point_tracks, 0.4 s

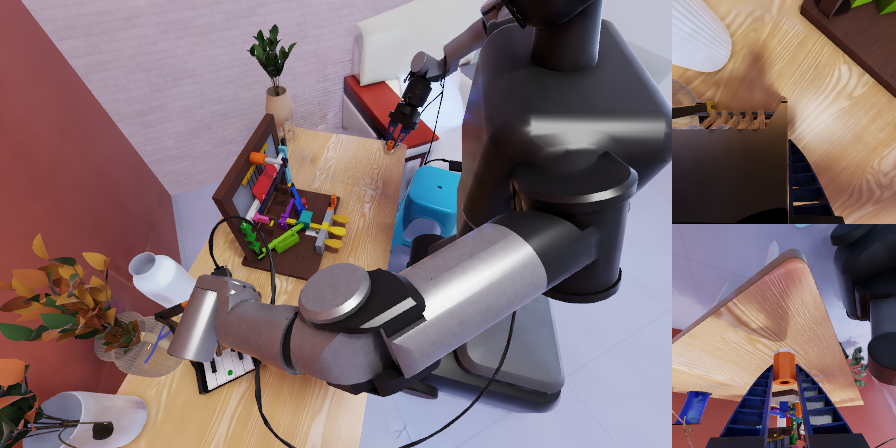R 218 -318 1110, -35 78 52, 70 59 -41, 27. L -232 241 694, -10 35 93, 91 -36 23, 10. Camera 796, -1 -56 -83
0: (405.3, 114.6, 1.048)
1: (386.2, 141.4, 1.120)
2: (395.3, 146.9, 1.101)
10: (230.5, 319.5, 0.582)
11: (248.6, 318.3, 0.697)
12: (236.8, 323.6, 0.691)

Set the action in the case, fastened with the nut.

0: (405.4, 114.6, 1.048)
1: (388.9, 143.0, 1.114)
2: (392.8, 145.4, 1.106)
10: (231.3, 318.4, 0.580)
11: (247.4, 318.3, 0.694)
12: (239.5, 321.8, 0.689)
